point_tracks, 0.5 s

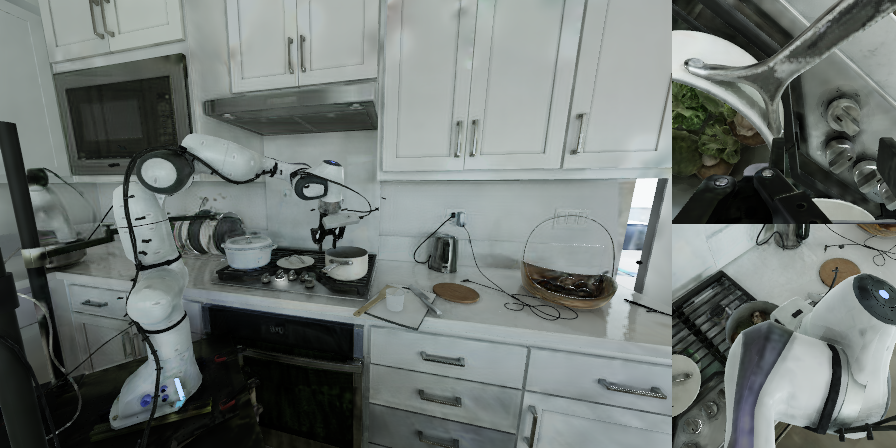R -35 96 967, -6 89 46, -89 16 -42, 56. Camera 473, 0 -99 -17
0: (328.6, 221.2, 0.912)
1: (335.6, 245.8, 0.982)
2: (318.7, 249.5, 0.951)

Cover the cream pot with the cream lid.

0: (317.7, 215.1, 1.076)
1: (319.8, 237.8, 1.143)
2: (309.3, 241.4, 1.083)
